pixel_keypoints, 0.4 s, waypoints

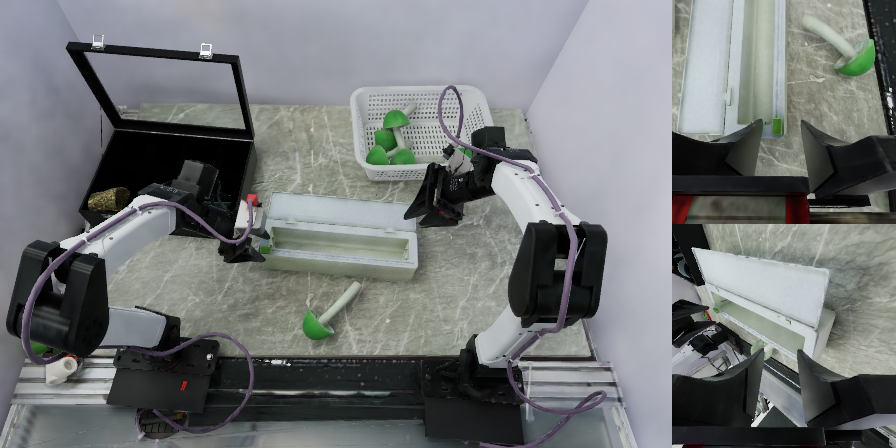R 169 -16 934, -63 19 76, 76 38 53, 41. L -151 46 922, 83 31 46, -8 89 -45, 49. Camera 939, 2 -50 -87

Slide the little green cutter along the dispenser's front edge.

R624483533566490523585509528 L375509516427555520431515515
